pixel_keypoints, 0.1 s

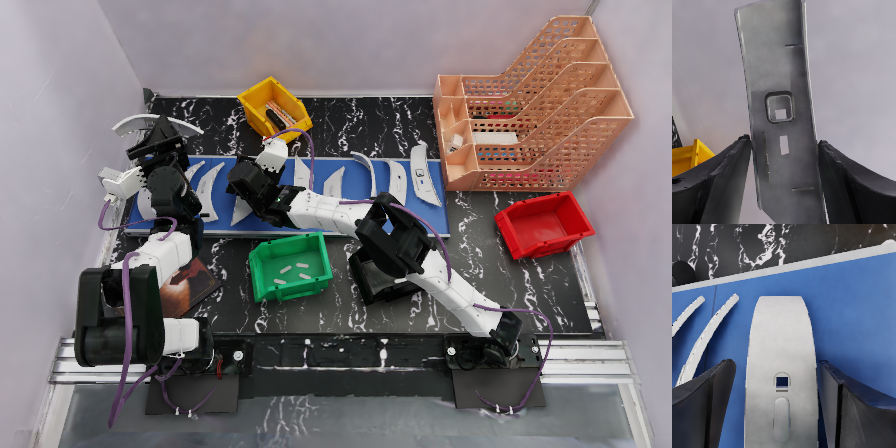R -219 -110 1071, -31 -55 78, 87 16 46, 57. L -347 -187 872, -55 -78 30, 15 -44 -88, 48. Camera 946, 1 -49 -87

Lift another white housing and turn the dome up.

R418469496393426494426437498 L356425490326351504328361462
